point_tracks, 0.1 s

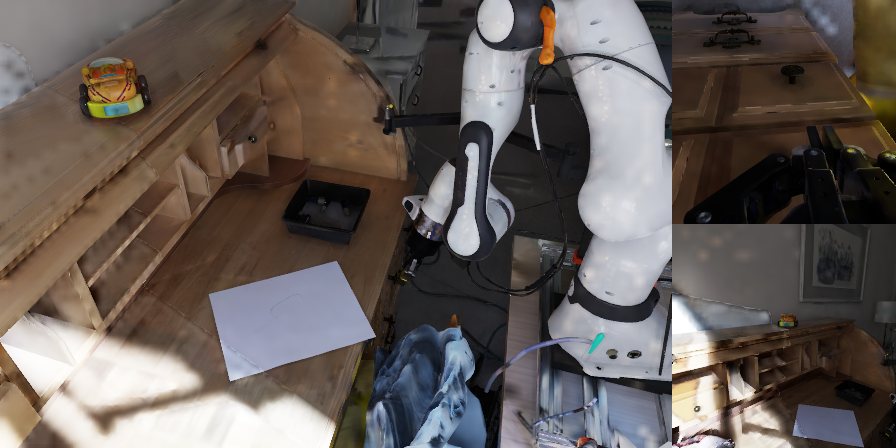R 158 131 1243, -29 73 62, -30 55 -78, 4. Camera 803, 0 -76 -65
0: (422.3, 243.8, 1.168)
1: (403.4, 275.9, 1.253)
2: (401.4, 282.3, 1.234)

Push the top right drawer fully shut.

0: (421.9, 243.8, 1.167)
1: (403.0, 276.2, 1.251)
2: (401.1, 282.6, 1.232)
